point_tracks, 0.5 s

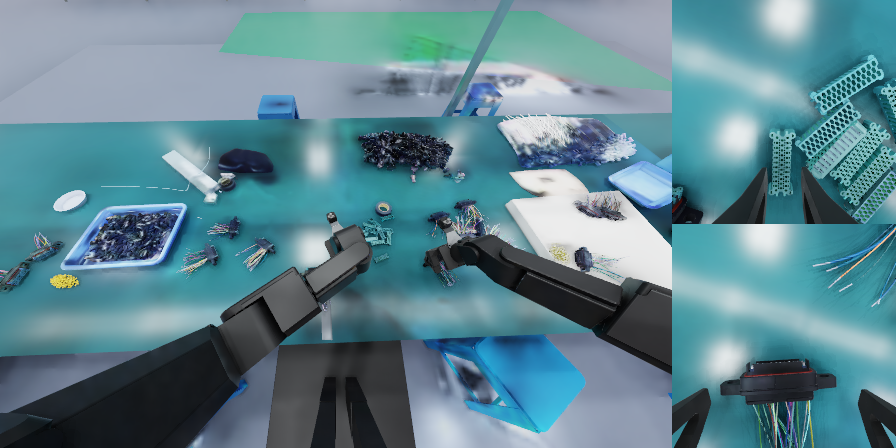R 339 103 606, -4 25 97, 94 -31 12, 100. L 17 87 633, -8 29 95, 91 -37 19, 22. Base. Camera 628, 0 -50 -87
0: (467.9, 251.9, 0.490)
1: (424.7, 262.0, 0.599)
2: (457.3, 249.8, 0.613)
10: (345.7, 242.8, 0.518)
11: (346.7, 247.2, 0.637)
12: (335.4, 252.2, 0.629)
base: (0.000, 0.000, 0.000)

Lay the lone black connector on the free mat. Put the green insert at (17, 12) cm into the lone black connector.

0: (466.9, 253.8, 0.501)
1: (423.7, 264.6, 0.606)
2: (453.8, 251.1, 0.628)
10: (345.4, 243.9, 0.525)
11: (346.2, 248.6, 0.643)
12: (334.6, 253.6, 0.634)
